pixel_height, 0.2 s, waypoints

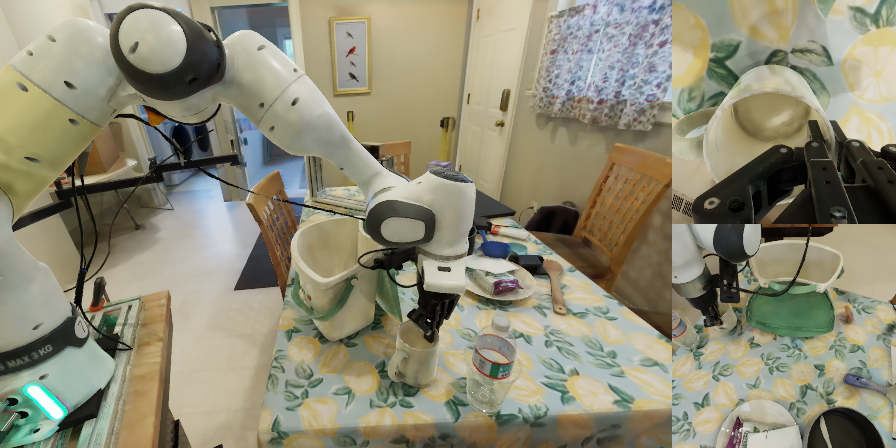R 168 493 477, -2 100 0, 83 2 56, 6. Camera 577, -3 43 90, 100 6 0

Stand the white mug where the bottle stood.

R437335079500501497494
